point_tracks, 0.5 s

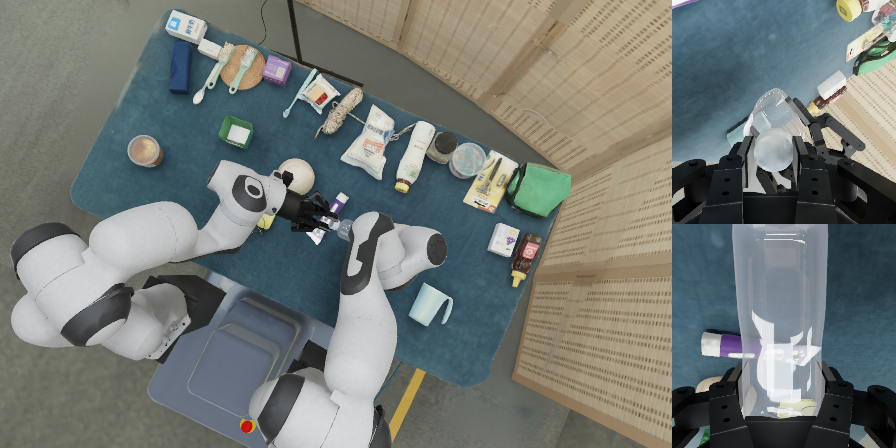R 64 30 1274, -47 -7 88, -34 93 -10, 48. L -20 -6 1231, 82 35 46, 56 -68 -48, 28. Camera 1405, 0 -11 -99
0: (383.3, 239.3, 1.168)
1: (363.1, 223.3, 1.277)
2: (354.9, 246.4, 1.270)
10: (290.0, 205.3, 1.176)
11: (333.5, 215.5, 1.220)
12: (323.7, 227.6, 1.243)

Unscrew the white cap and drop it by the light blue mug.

0: (385.7, 245.0, 1.175)
1: (364.9, 236.1, 1.284)
2: (361.4, 245.5, 1.281)
10: (281.3, 198.9, 1.165)
11: (322.7, 212.8, 1.216)
12: (318.8, 218.7, 1.223)
